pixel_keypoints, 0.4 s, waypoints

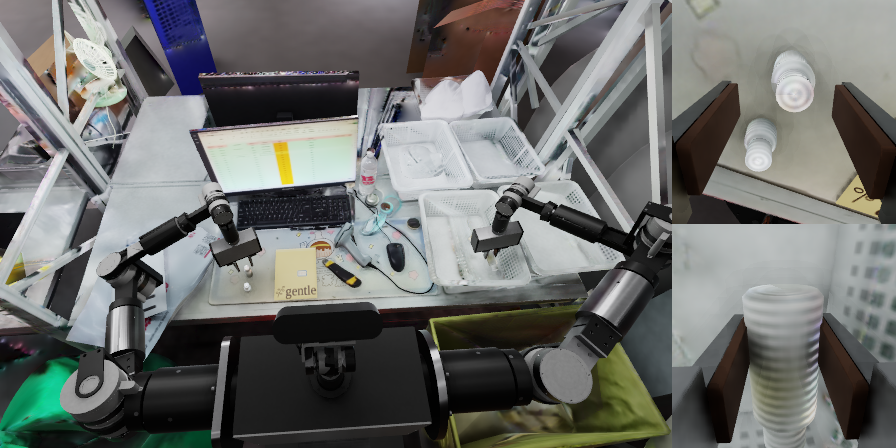R 540 108 1262, 20 54 82, 97 -20 -11, 25. L -310 142 1223, 0 56 83, 90 -36 25, 40. Camera 1172, 0 -56 -83

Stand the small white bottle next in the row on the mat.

R637490443625528437632528438 L410516419433533428414549432
